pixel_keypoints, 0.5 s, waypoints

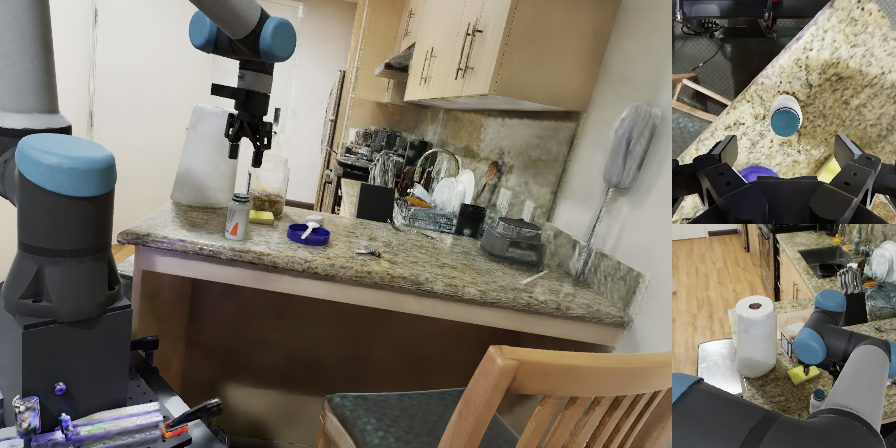R -211 -146 1010, -18 95 24, -72 -30 63, 85. Camera 342, 18 -95 -25

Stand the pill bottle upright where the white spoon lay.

R416324500425412498396397503
